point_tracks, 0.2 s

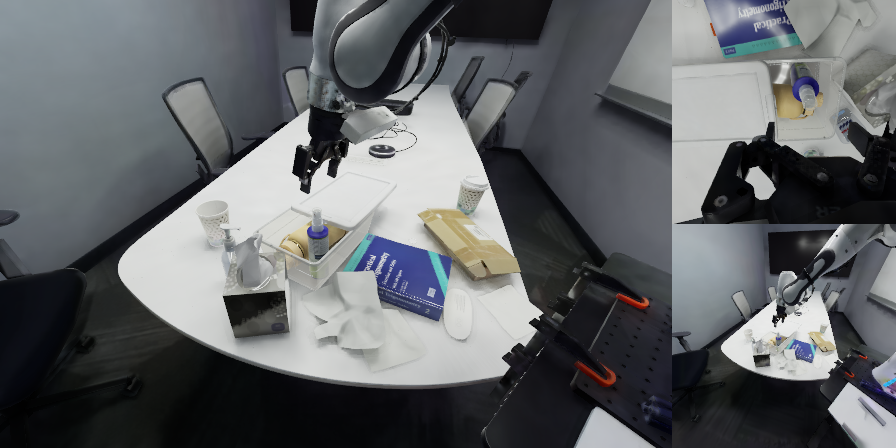R -37 -86 611, -17 75 64, -58 46 -68, 87. Camera 537, 3 -82 -57
0: (327.0, 130.5, 0.533)
1: (333.4, 175.5, 0.647)
2: (302.5, 193.7, 0.574)

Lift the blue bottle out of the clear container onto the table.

0: (325.6, 143.6, 0.544)
1: (331.8, 186.6, 0.655)
2: (303.2, 204.5, 0.586)
